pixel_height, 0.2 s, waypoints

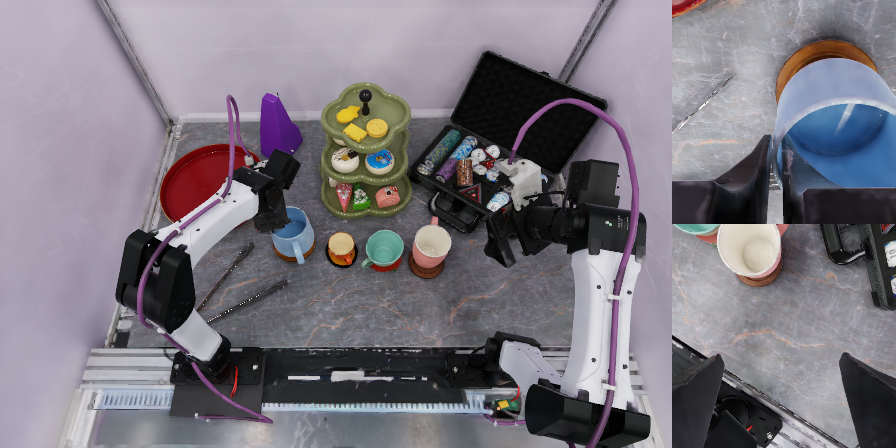R 296 693 359, -36 77 52, 83 1 56, 87. L -184 844 471, -18 91 38, 97 10 23, 6. Camera 954, -3 87 49, 100 3 0

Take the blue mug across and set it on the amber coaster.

R505236261500500500501 L271227099501500500494
